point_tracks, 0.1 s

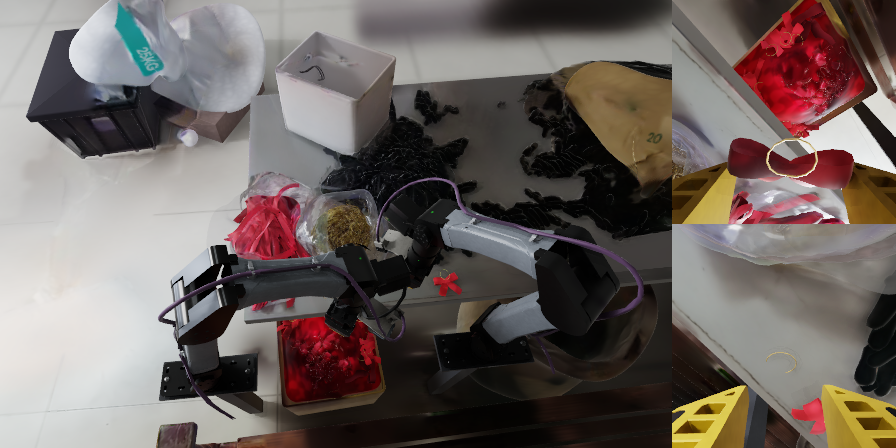R 183 112 923, -3 49 87, 51 -74 43, 42. L 32 193 856, -1 46 89, -51 76 -40, 62. Camera 915, -1 -52 -85
0: (423.9, 249.4, 0.818)
1: (407.0, 281.5, 0.909)
2: (418.1, 260.8, 0.936)
10: (353.1, 295.4, 0.749)
11: (341.0, 327.2, 0.840)
12: (359.2, 295.8, 0.872)

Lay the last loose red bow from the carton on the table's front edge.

0: (443.6, 235.3, 0.787)
1: (422.6, 269.4, 0.878)
2: (435.3, 249.4, 0.904)
10: (364.6, 280.0, 0.762)
11: (349.9, 309.5, 0.857)
12: (371.7, 284.2, 0.883)
